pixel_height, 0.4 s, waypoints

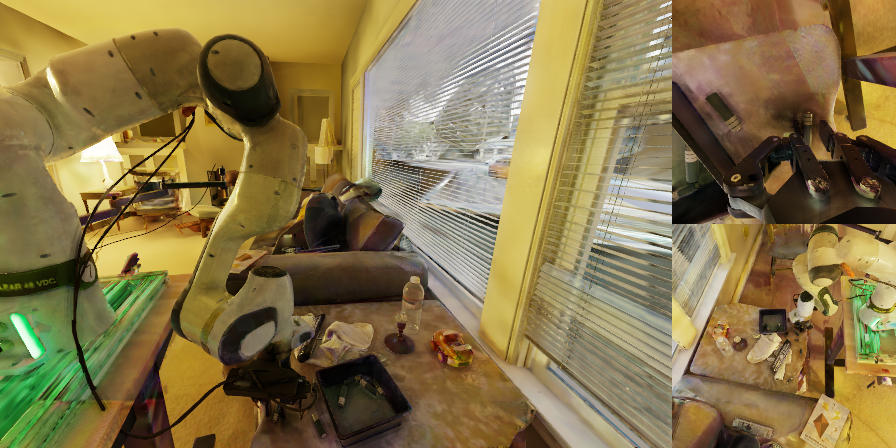R -123 571 448, 0 100 0, -100 0 6, 29. Camera 587, 1 28 96, 100 -2 0

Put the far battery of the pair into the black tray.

R276409014500501500499
